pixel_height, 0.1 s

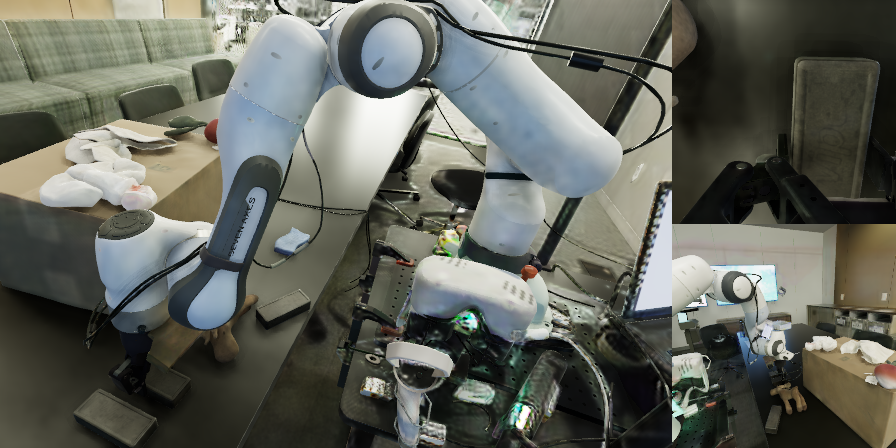R -243 647 417, 0 100 0, -37 0 -93, 58. Camera 666, 8 53 84, 99 -15 0

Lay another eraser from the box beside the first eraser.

R155376023500500499515
